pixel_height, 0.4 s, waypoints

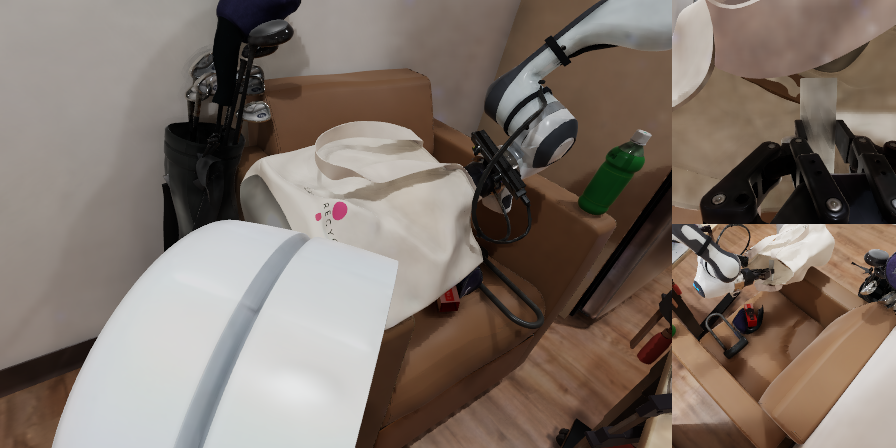R 192 420 607, -85 35 -39, -52 -44 74, 31. Camera 482, 6 60 80, 100 -9 0

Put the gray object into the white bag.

R410219053503499499469
